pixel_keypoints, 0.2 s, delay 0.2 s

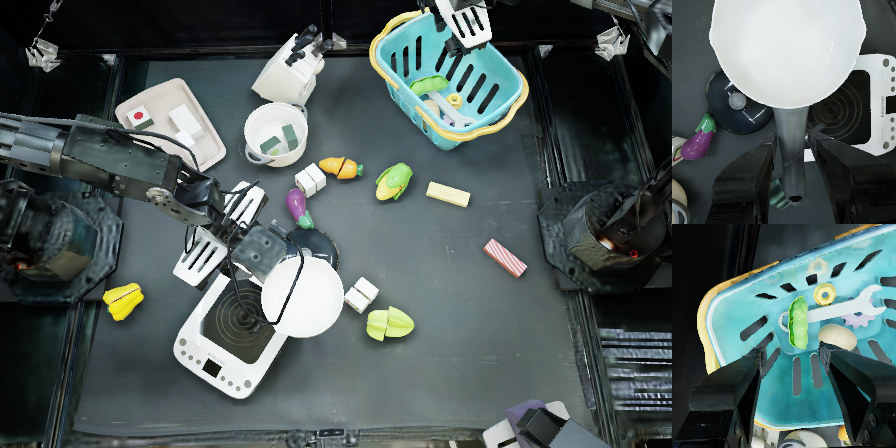R 192 -320 824, 12 16 98, 32 93 -19, 44. L -123 57 694, 31 51 80, -53 79 -30, 26. Camera 806, -1 -36 -93

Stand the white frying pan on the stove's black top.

R618162500602201501617252500 L311526560355590559362574547
